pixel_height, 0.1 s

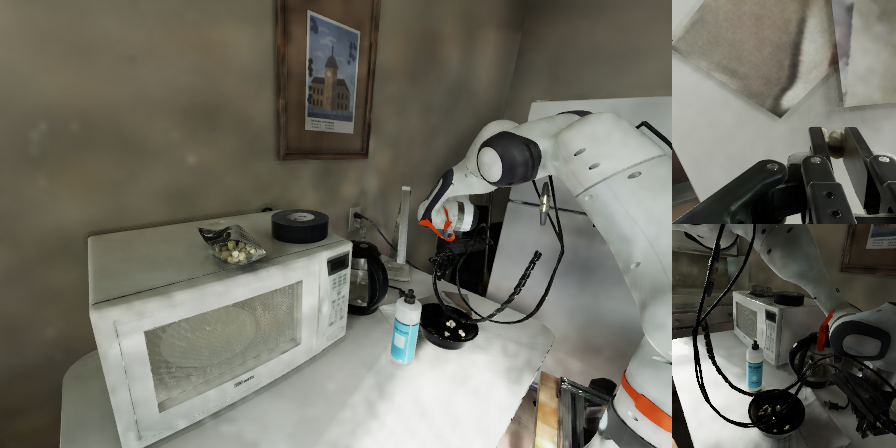R 431 498 963, 0 100 1, -91 0 -41, 17. Camera 573, 2 30 95, 100 -5 0

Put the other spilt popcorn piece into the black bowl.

R442276081499501499500
